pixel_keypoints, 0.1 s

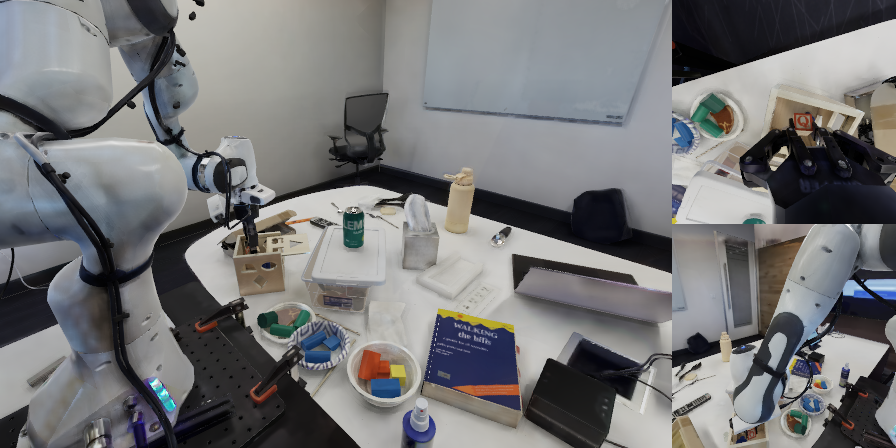R -259 80 1014, 2 90 43, -40 -39 83, 30. Camera 646, -2 -89 -45

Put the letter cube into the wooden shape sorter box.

R415496516421549529419544505
